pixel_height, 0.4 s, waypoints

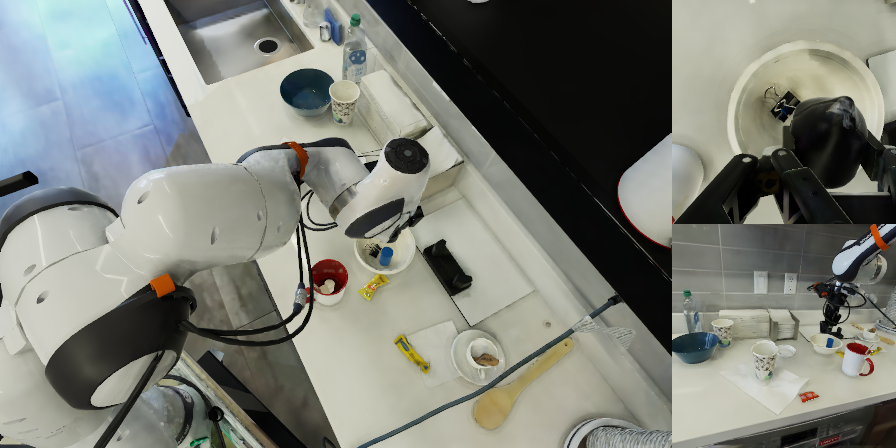R 121 807 392, 3 99 11, 98 -6 19, 44. Camera 927, 0 89 45, 100 0 0

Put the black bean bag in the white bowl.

R386225113496500501460
